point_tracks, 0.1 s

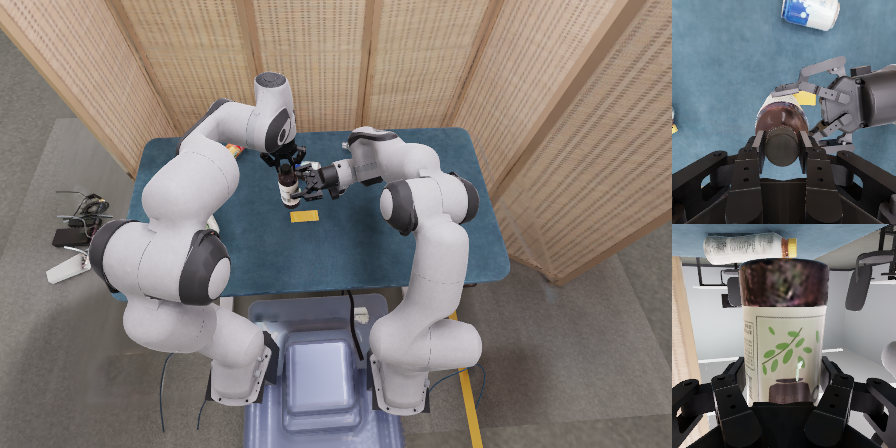R -149 -122 1193, -95 28 -17, 32 84 -44, 61. L -153 -172 1099, -2 47 88, 99 -10 8, 28. Camera 1205, 2 -47 -88
0: (325.4, 178.0, 1.213)
1: (287.8, 177.7, 1.211)
2: (294.3, 197.0, 1.175)
10: (281.3, 141.3, 0.994)
11: (293.7, 167.1, 1.101)
12: (277.9, 168.5, 1.098)

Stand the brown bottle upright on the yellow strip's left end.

0: (325.4, 177.9, 1.213)
1: (289.1, 181.5, 1.203)
2: (292.9, 192.8, 1.182)
10: (281.3, 141.2, 0.993)
11: (289.1, 167.4, 1.100)
12: (282.5, 168.0, 1.098)
